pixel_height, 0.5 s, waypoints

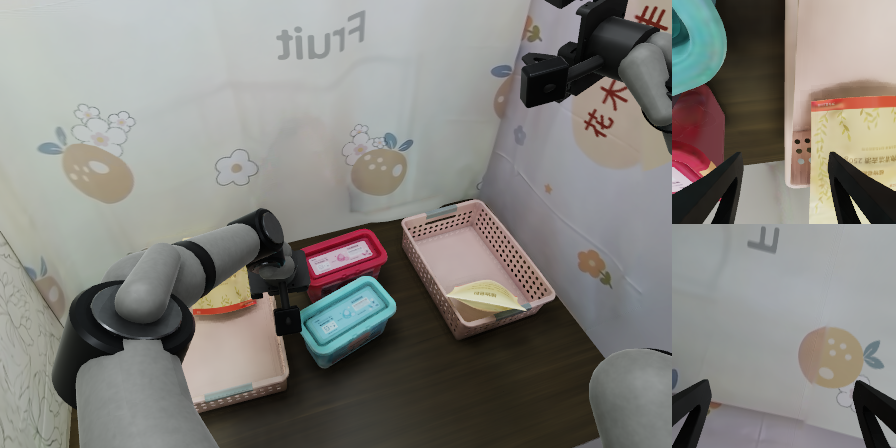R 245 243 547, -52 13 85, -26 -97 -1, 89. L -114 703 468, -18 95 26, -96 -11 -26, 53. Camera 831, 0 75 67, 100 0 0

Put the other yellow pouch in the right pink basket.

R535024588500500500500 L274276174500500501536
